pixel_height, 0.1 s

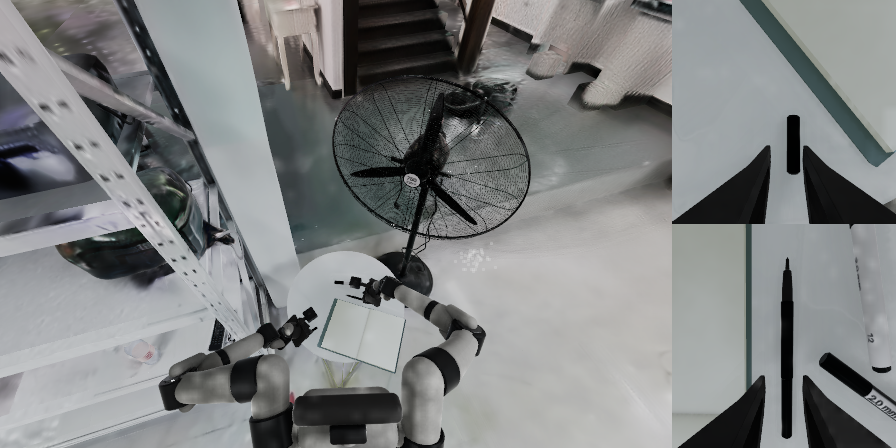R 89 1155 544, -34 93 11, 30 0 95, 27. L -145 1163 420, 48 82 32, 56 0 -83, 23. Camera 1182, -2 77 64, 100 3 0

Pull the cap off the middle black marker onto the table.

R368296058498500501501 L311325052501500498501
